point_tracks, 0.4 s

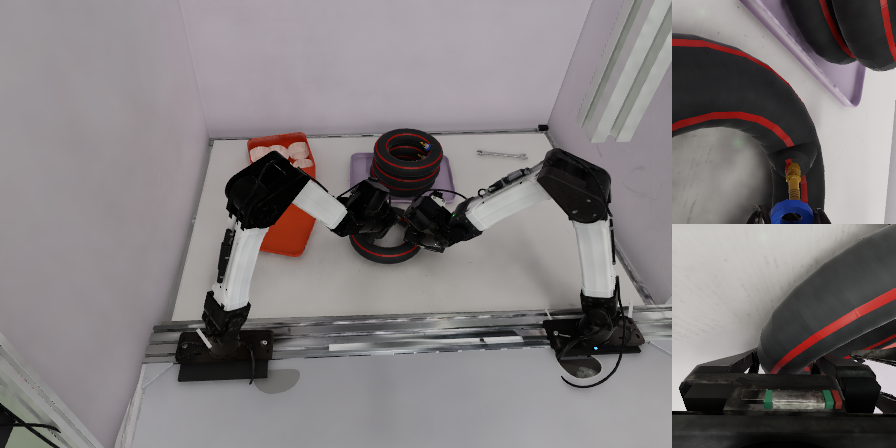R 209 25 1264, -17 1 99, -93 -32 -16, 45. L 144 -12 1250, 54 -1 84, 60 -70 -39, 19. Camera 939, 0 -71 -71
0: (433.2, 234.3, 1.145)
1: (427.6, 237.6, 1.269)
2: (404.8, 229.6, 1.259)
10: (369.5, 219.4, 1.148)
11: (396.7, 214.1, 1.242)
12: (386.9, 224.7, 1.257)

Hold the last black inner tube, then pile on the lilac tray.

0: (433.3, 234.3, 1.145)
1: (425.7, 236.9, 1.268)
2: (406.9, 230.3, 1.259)
10: (369.7, 219.5, 1.149)
11: (396.2, 213.9, 1.243)
12: (387.4, 223.5, 1.257)
